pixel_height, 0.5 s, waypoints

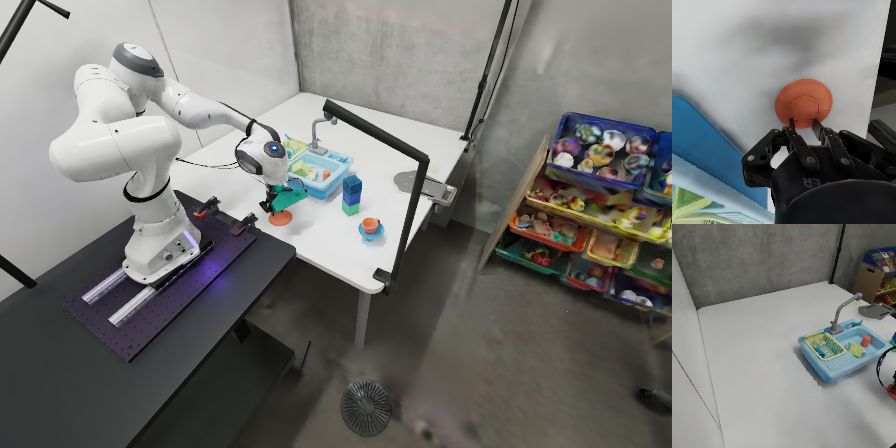R -249 826 893, -16 97 20, -79 0 -62, 38. Camera 848, 0 71 70, 100 1 0

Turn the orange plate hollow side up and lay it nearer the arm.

R277211023500501501501
